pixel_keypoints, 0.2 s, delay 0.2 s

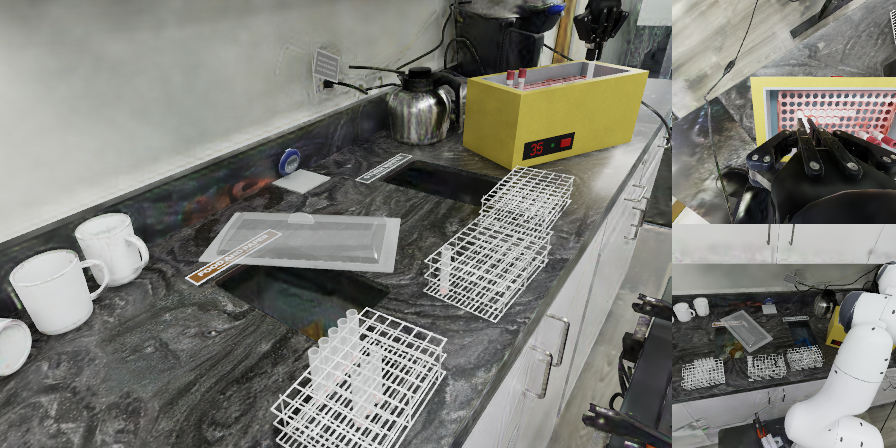R 569 -374 1016, 7 87 48, -93 23 -28, 12. Camera 414, -7 -87 -49

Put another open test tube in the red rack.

R765168508757256506751258509
